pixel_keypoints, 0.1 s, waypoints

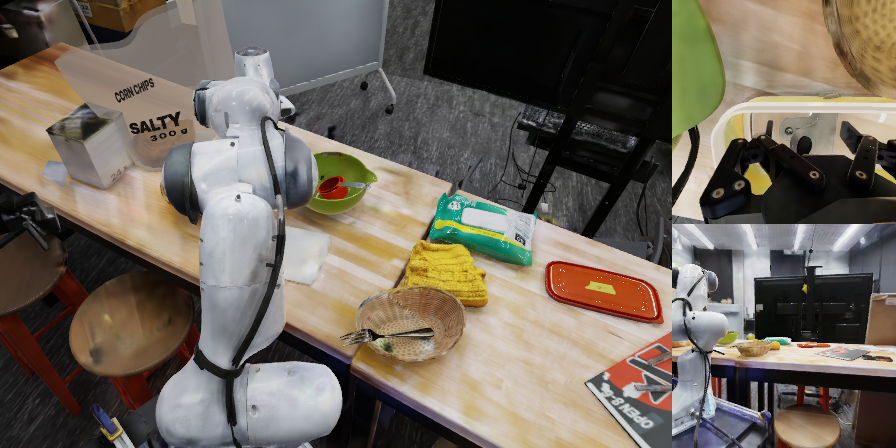R -193 -144 1264, -2 69 72, -97 -18 15, 84. Camera 828, 2 -69 -72

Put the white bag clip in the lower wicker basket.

R426368501446426501413417501
